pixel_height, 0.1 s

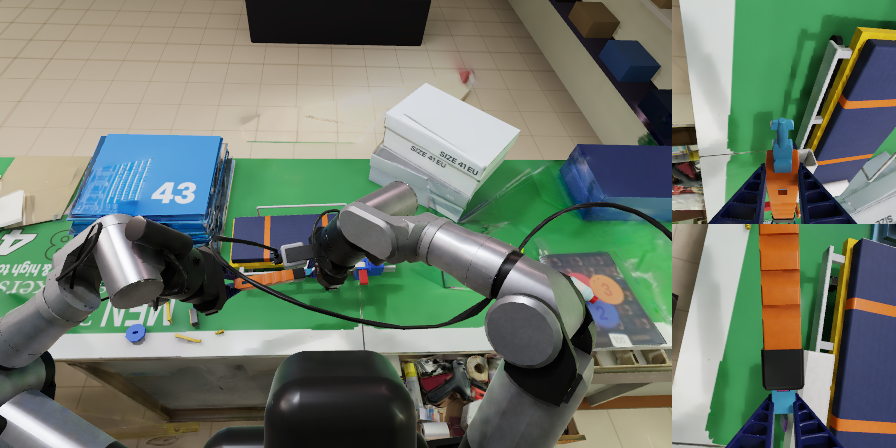R -25 731 408, -44 89 10, -24 -23 94, 15. L -174 714 364, 30 90 31, -26 -24 94, 23. Camera 922, 3 81 59, 100 -4 0

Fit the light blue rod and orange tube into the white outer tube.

R308272192500500501485 L235285208500500500477
